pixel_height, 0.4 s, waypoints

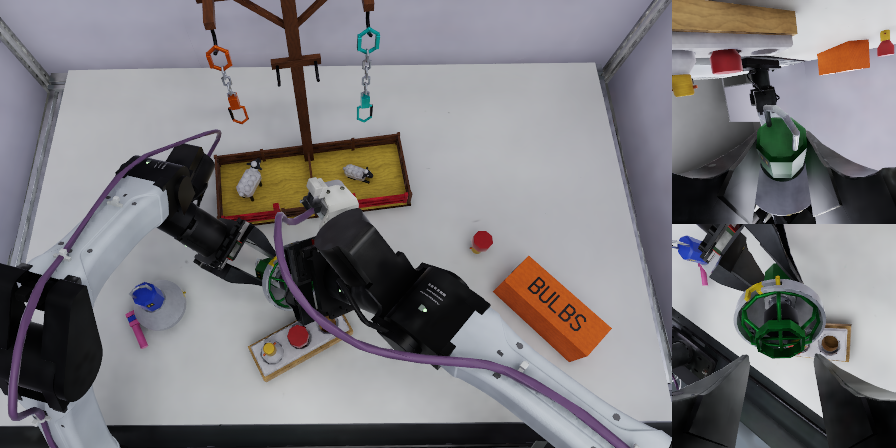R -48 690 183, -57 71 41, 81 40 43, 58. L -113 771 229, 69 67 -29, 48 -11 87, 36. Camera 899, -2 93 37, 100 2 0

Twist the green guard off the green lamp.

R301282200503498501500 L270273127500500500464
